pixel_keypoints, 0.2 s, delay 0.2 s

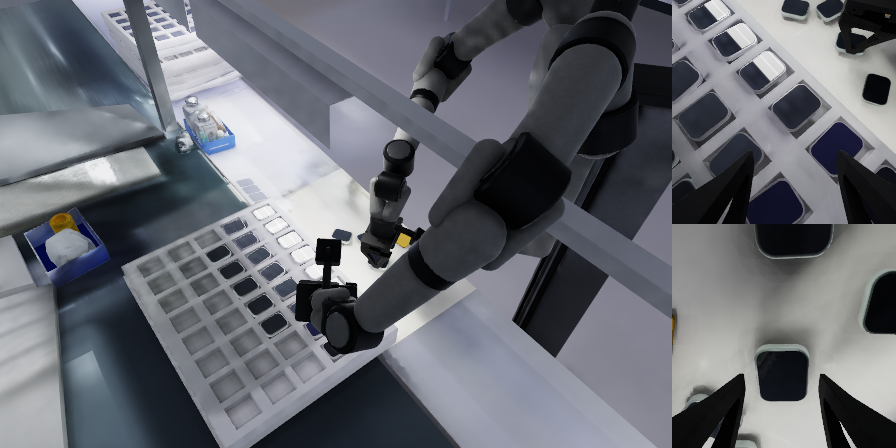R 101 74 1095, 0 70 72, -38 66 -64, 49. L -12 132 889, 5 -2 100, 100 5 -5, 55. Camera 846, 0 -70 -71

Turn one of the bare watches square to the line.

R547498505548535506537570502 L489624500513607500475604500
